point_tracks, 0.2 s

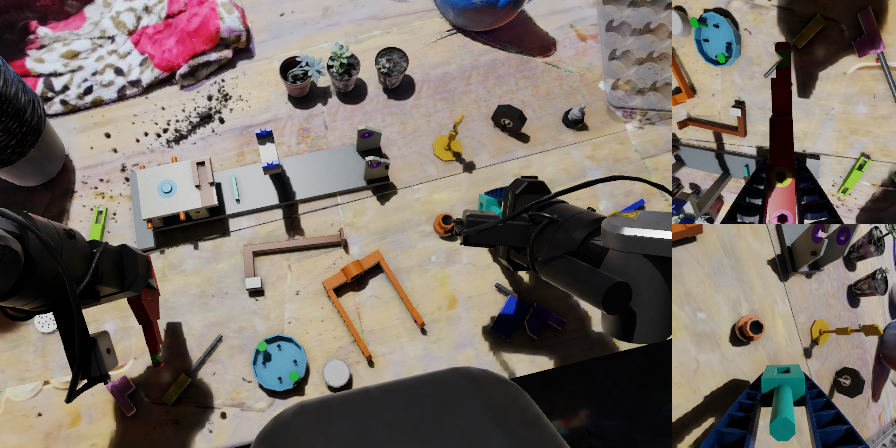R 226 -23 812, -28 -25 93, 5 -97 -25, 34. L -249 80 715, 26 26 93, -94 28 19, 20. Camera 841, 0 -31 -95
0: (542.9, 229.2, 0.701)
1: (489.1, 225.8, 0.819)
2: (493.4, 189.6, 0.805)
10: (76.3, 268.5, 0.604)
11: (127.9, 290.2, 0.719)
12: (155.3, 282.1, 0.711)

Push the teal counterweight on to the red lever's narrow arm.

0: (514.7, 234.2, 0.695)
1: (462.3, 219.0, 0.807)
2: (461.7, 205.7, 0.801)
10: (77.2, 264.9, 0.612)
11: (136.9, 291.0, 0.722)
12: (149.7, 283.7, 0.720)
